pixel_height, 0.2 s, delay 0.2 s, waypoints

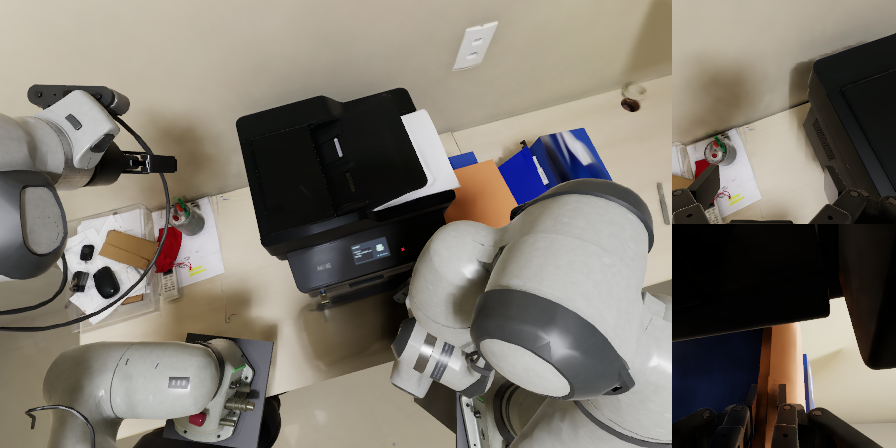R 260 852 234, 45 17 88, 23 -97 7, 19. L -361 527 322, 8 88 48, 99 -3 -11, 88. Camera 1114, -5 93 35, 100 5 0

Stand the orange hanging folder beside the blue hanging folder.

R467250302499501501482
